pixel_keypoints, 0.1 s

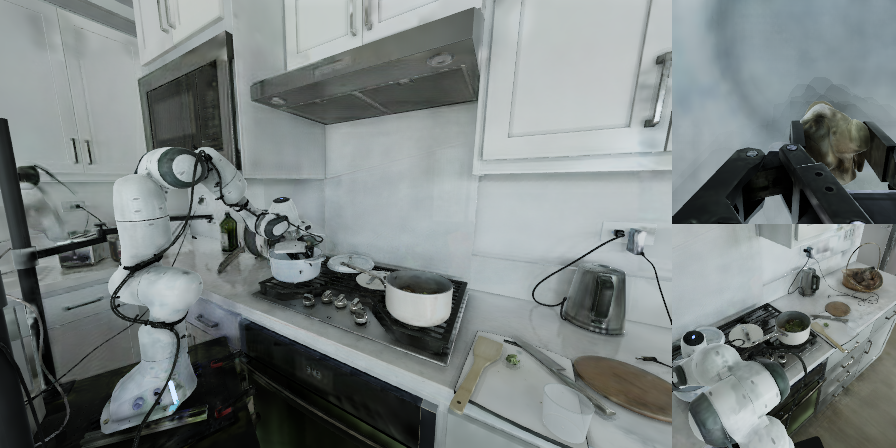R -150 185 1177, 20 83 53, -96 7 25, 40. Camera 459, -1 -99 -16

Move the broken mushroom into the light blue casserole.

R462528500477558498461558502
